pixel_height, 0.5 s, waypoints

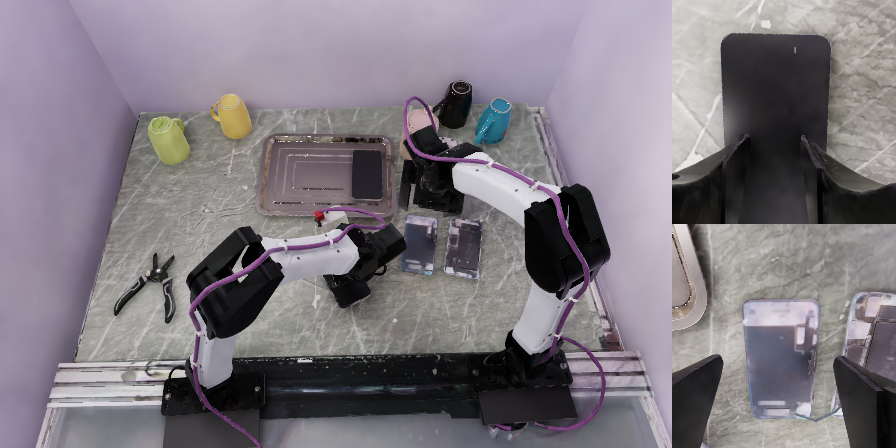R 192 884 560, 7 91 42, 98 0 -18, 84. L -8 929 432, -29 79 54, 88 -1 48, 39. Camera 965, -1 86 51, 100 2 0

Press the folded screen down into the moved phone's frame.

R426207081500500501501 L338279006489500502499
